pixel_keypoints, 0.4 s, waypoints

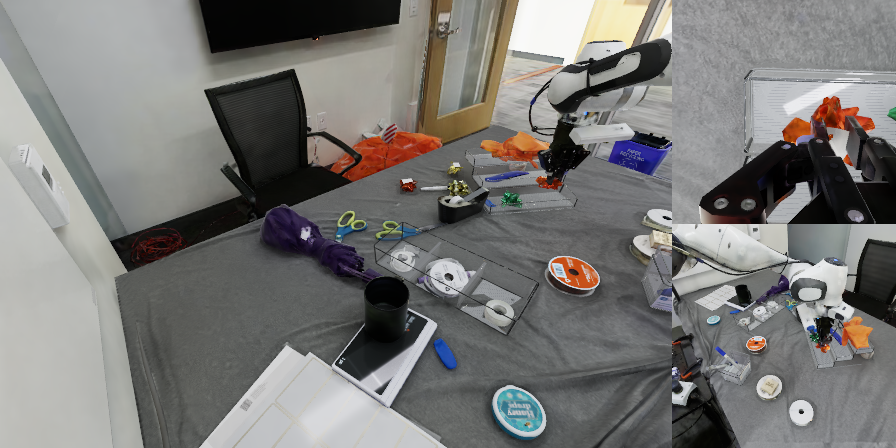R 614 -127 966, 5 81 59, -100 9 -4, 20. Camera 600, -5 -79 -61

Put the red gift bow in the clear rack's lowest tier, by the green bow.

R725389525714446525708446526
